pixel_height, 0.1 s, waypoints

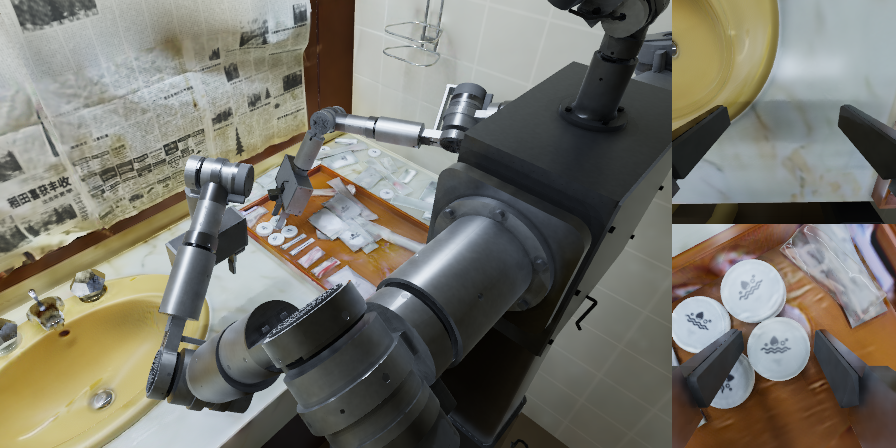R -158 835 950, -42 90 -13, -27 1 96, 48. L -254 751 657, -8 99 9, 70 -1 71, 77. Camera 864, 0 67 74, 100 0 0

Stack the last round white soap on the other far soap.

R277212049501499500497 L216279113500500500499
